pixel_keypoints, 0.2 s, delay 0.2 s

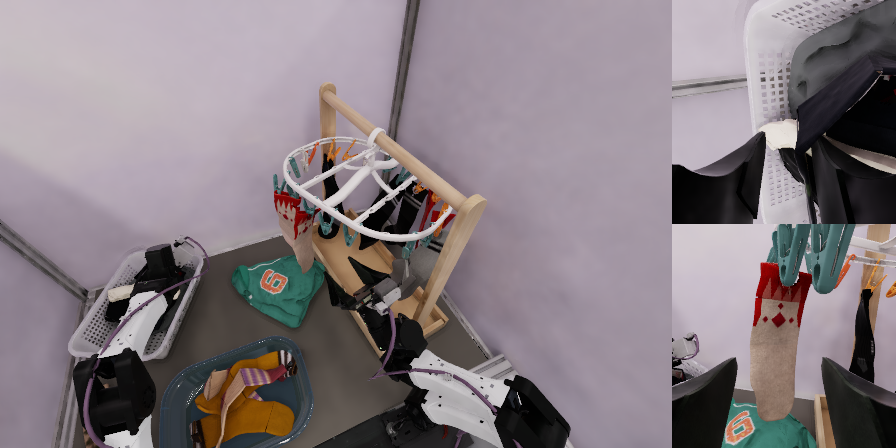R 11 104 689, -50 -86 5, 80 -44 40, 65. L -579 161 909, -63 -10 77, 57 61 55, 36. Camera 916, 0 -68 -73

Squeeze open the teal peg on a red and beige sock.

R531633500489581498520552502 L318593393326580414304564405
